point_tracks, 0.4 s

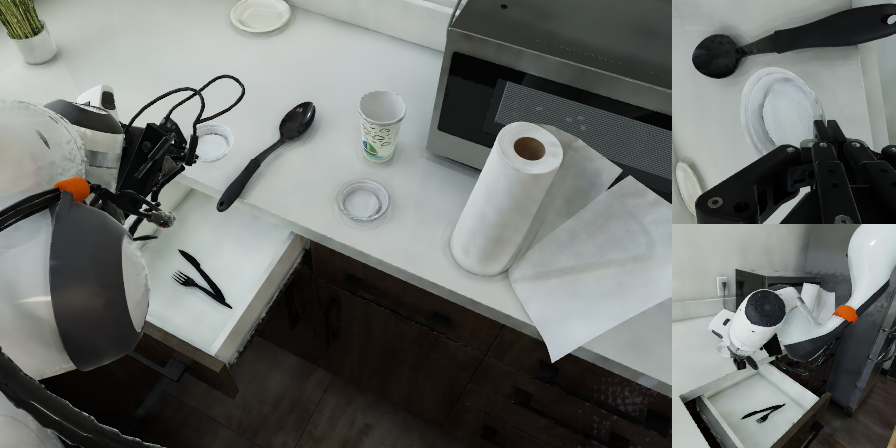R -270 -125 969, 51 -1 86, -49 82 30, 6. Camera 794, 0 -58 -82
0: (135.2, 148.8, 0.866)
1: (192.6, 150.5, 0.966)
2: (186.9, 162.4, 0.973)

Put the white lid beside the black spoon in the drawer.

0: (106.6, 189.5, 0.852)
1: (162.1, 184.6, 0.958)
2: (157.3, 197.4, 0.964)
